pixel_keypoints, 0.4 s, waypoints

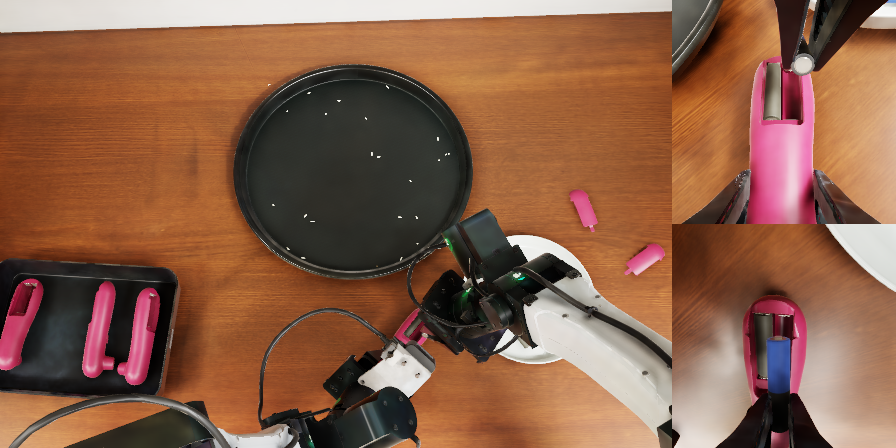R 126 138 872, -37 33 87, 73 69 4, 9. L 73 184 884, 42 -38 83, 75 66 -8, 31. Camera 925, -3 -37 -93

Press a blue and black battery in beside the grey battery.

R637618502580640500591657500 L516789504557714506536687502
